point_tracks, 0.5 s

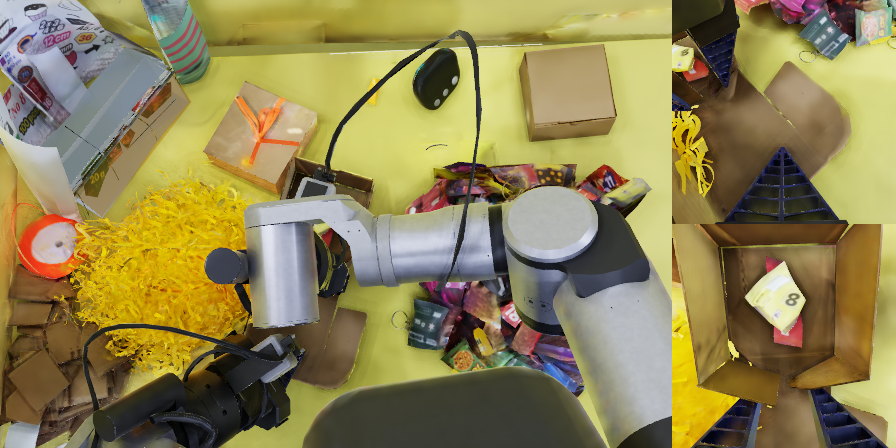R -39 59 1112, 6 1 100, 96 28 -6, 45. L -48 168 1099, 62 -28 73, 56 81 -16, 0. Camera 1122, 0 -20 -98
0: (296.6, 273.9, 0.993)
1: (282.6, 262.3, 1.114)
2: (330.0, 276.5, 1.110)
10: (233.0, 393.8, 1.012)
11: (303.2, 360.6, 1.098)
12: (294.7, 347.7, 1.101)

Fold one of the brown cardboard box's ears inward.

0: (300.6, 261.2, 0.995)
1: (286.3, 250.8, 1.117)
2: (333.8, 265.0, 1.113)
10: (232.1, 395.5, 1.013)
11: (302.0, 363.0, 1.100)
12: (293.4, 350.1, 1.103)
